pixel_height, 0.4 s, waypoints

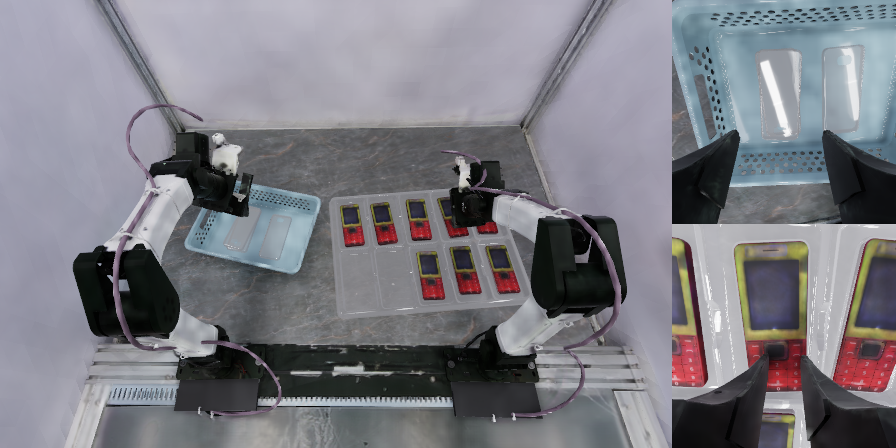R 317 822 476, -2 86 50, 100 -2 8, 28. L -285 720 466, 15 87 46, 95 0 -30, 80. Camera 857, -2 87 50, 100 3 0

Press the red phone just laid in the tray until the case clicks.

R456218056497499503503 L231207137500500500501
